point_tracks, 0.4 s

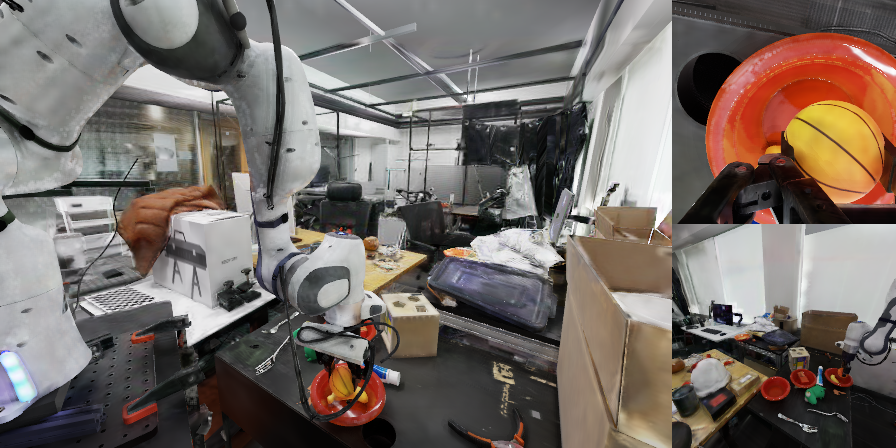R 16 355 605, 0 98 22, -91 -9 41, 52. Camera 558, 0 -98 -20
0: (343.5, 334.5, 0.579)
1: (358.3, 387.3, 0.590)
2: (328.8, 376.6, 0.620)

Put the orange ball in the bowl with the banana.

0: (346.5, 344.2, 0.584)
1: (352.8, 393.2, 0.603)
2: (339.6, 388.3, 0.617)
